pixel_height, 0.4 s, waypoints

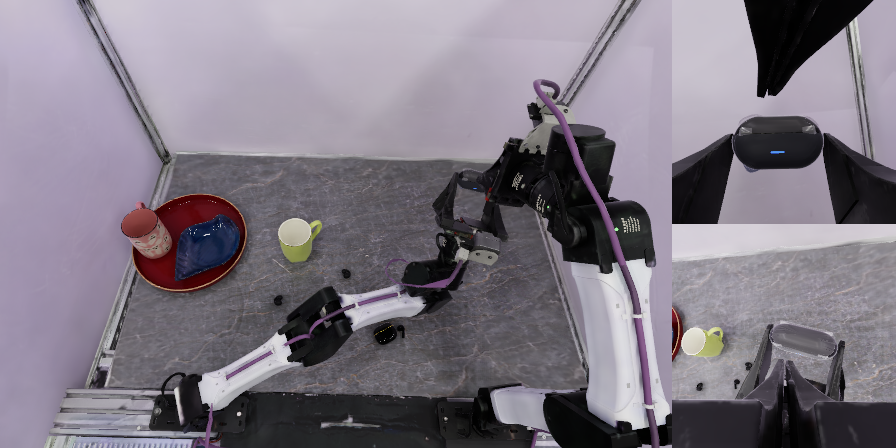R 263 516 428, -17 47 87, 97 25 6, 0. L 267 568 451, 23 -78 59, 97 12 -22, 68. Camera 939, 1 84 54, 100 -1 0

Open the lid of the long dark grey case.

R484178420499500500500 L474184371499499500477
